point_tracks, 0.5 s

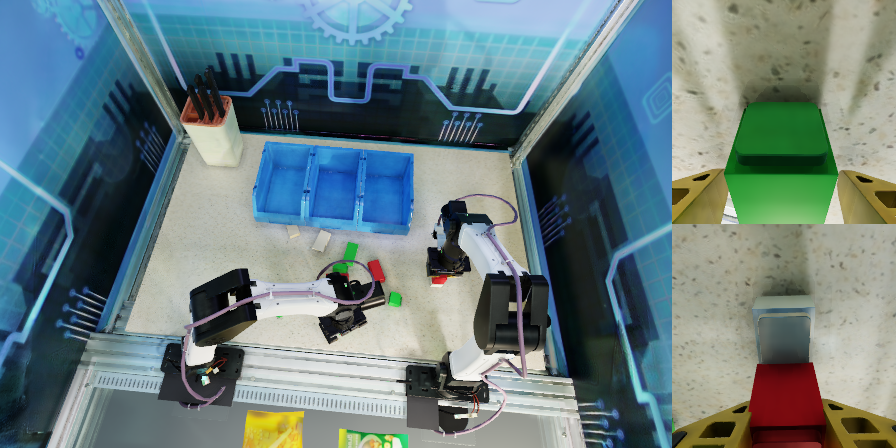R 283 136 976, -1 54 84, 100 4 -1, 31. L 22 279 939, 8 59 81, 88 -42 22, 54. Camera 980, 1 -46 -89
0: (452.6, 253.5, 0.875)
1: (430.6, 273.8, 0.977)
2: (449.4, 274.6, 0.976)
10: (341.7, 312.9, 0.842)
11: (356.8, 323.9, 0.947)
12: (332.1, 337.6, 0.931)

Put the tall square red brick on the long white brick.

0: (452.3, 254.0, 0.877)
1: (431.1, 274.2, 0.979)
2: (448.4, 274.9, 0.978)
10: (341.7, 312.9, 0.842)
11: (356.8, 323.9, 0.947)
12: (332.1, 337.5, 0.931)
